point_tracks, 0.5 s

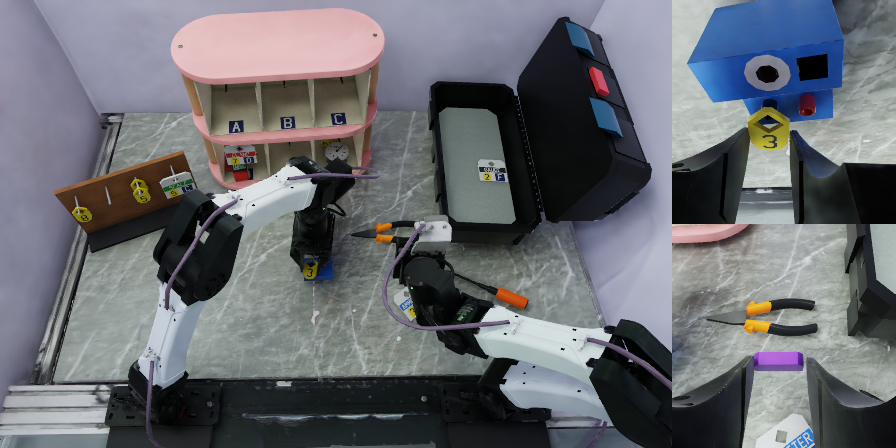R 148 44 957, -4 -68 73, 100 -3 3, 36. L -53 85 1020, -3 54 84, 99 11 -4, 27. Camera 961, 2 -52 -85
0: (422.0, 294.8, 0.869)
1: (397.1, 247.1, 0.956)
2: (425.7, 246.2, 0.958)
10: (309.9, 235.2, 0.919)
11: (322.0, 266.2, 1.019)
12: (299.7, 263.6, 1.021)

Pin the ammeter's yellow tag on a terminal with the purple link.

0: (422.0, 294.9, 0.869)
1: (406.3, 246.8, 0.957)
2: (416.5, 246.5, 0.957)
10: (310.1, 236.6, 0.926)
11: (316.0, 266.4, 1.027)
12: (306.6, 265.2, 1.028)
